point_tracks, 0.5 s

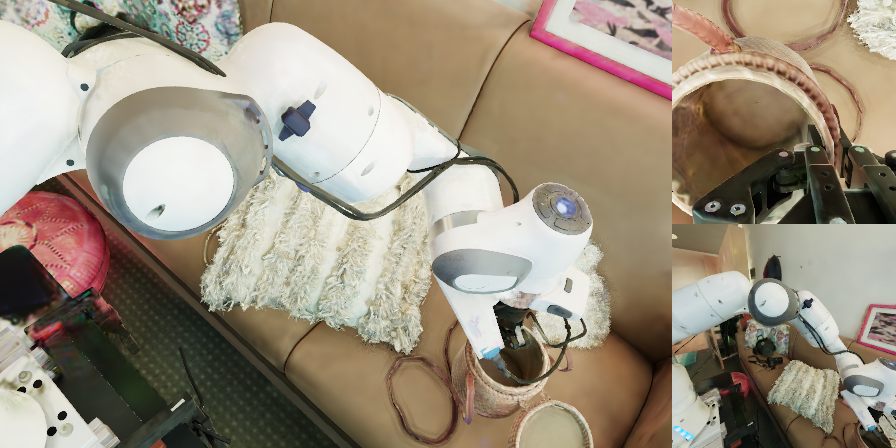R 249 169 874, 0 54 84, -34 -79 51, 13. Camera 995, 0 -58 -81
0: (507.8, 295.8, 0.773)
1: (492.9, 336.6, 0.865)
2: (483.1, 318.5, 0.882)

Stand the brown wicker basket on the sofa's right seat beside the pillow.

0: (507.9, 320.3, 0.815)
1: (491.5, 352.9, 0.911)
2: (485.8, 342.3, 0.921)
